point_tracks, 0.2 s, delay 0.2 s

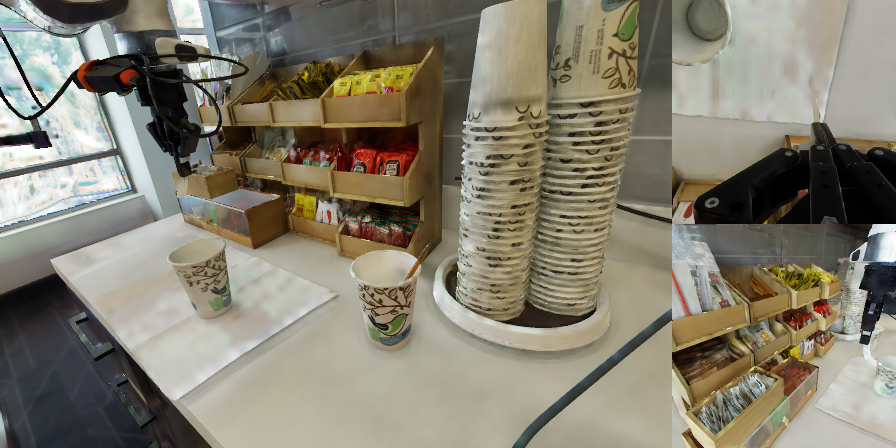R -278 -100 611, 6 89 46, -82 -21 52, 0. Camera 335, -11 -91 -39
0: (164.6, 100.0, 0.556)
1: (187.4, 170.0, 0.606)
2: (180.9, 168.5, 0.616)

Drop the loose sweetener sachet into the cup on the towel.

0: (164.5, 110.5, 0.496)
1: (191.0, 187.7, 0.541)
2: (184.6, 186.2, 0.553)
